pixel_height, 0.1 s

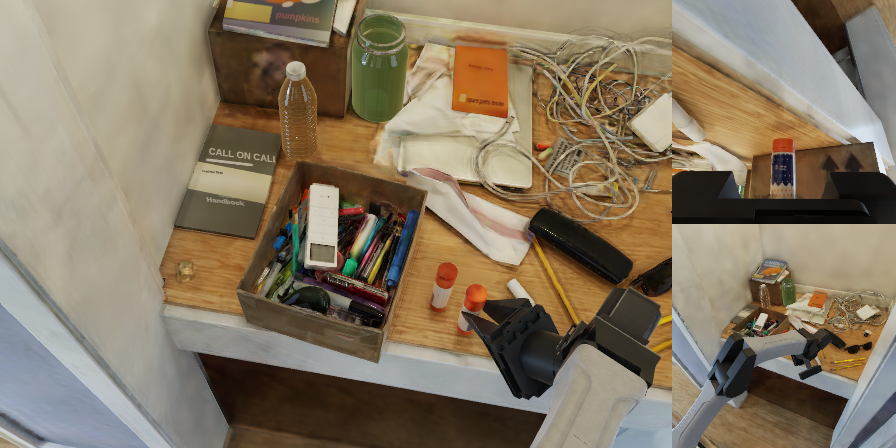R 186 735 340, -40 74 54, -78 3 -62, 21. Camera 816, 0 84 54, 100 0 0

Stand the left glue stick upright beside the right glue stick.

R478316069502501504479
